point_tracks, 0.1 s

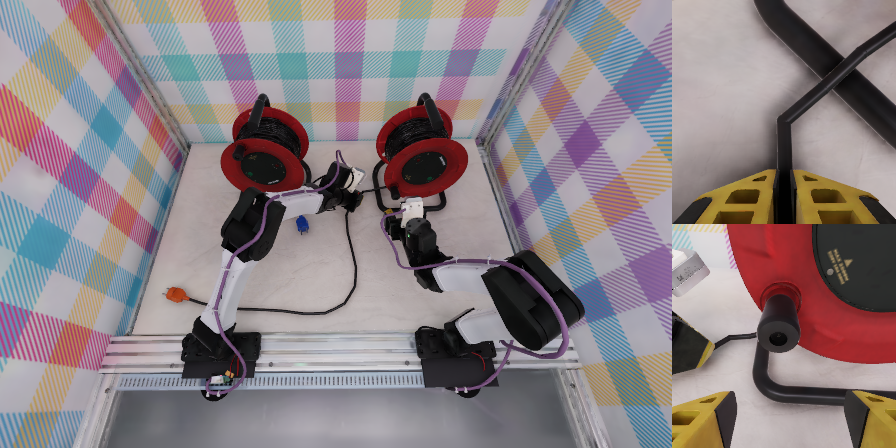R 190 -37 878, -9 -66 74, 99 -12 1, 58. L 70 -90 1023, 53 -6 85, 77 45 -45, 8. Camera 858, -1 -50 -86
0: (412.6, 240.5, 0.789)
1: (387.9, 213.0, 0.878)
2: (414.4, 209.8, 0.879)
10: (337.9, 196.7, 0.922)
11: (359.8, 199.1, 1.017)
12: (353.3, 195.7, 1.030)

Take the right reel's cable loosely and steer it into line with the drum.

0: (408.8, 238.0, 0.789)
1: (385.4, 208.9, 0.874)
2: (412.0, 206.7, 0.875)
10: (343.0, 188.9, 0.911)
11: (366.8, 189.7, 1.000)
12: (361.7, 186.8, 1.010)
